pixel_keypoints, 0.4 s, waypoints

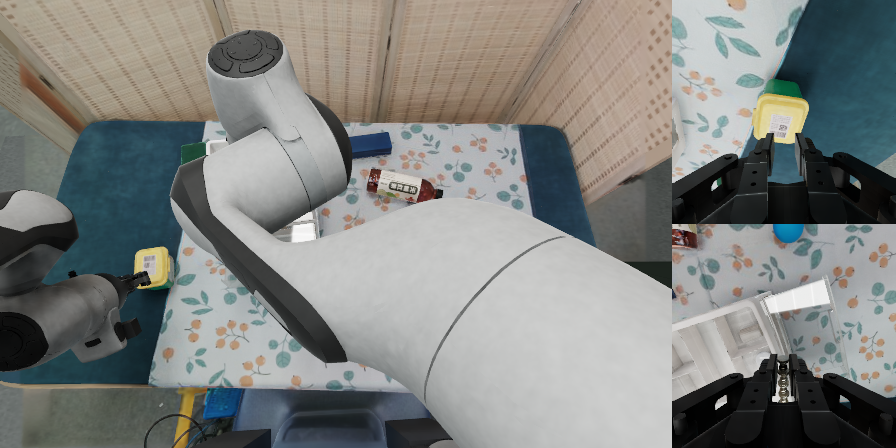R -103 -44 634, -6 34 94, -21 91 -35, 11. L -411 115 717, -16 -4 99, -94 33 -13, 20. Camera 860, -1 -40 -91

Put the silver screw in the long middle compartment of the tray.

R452343619458399592457412597
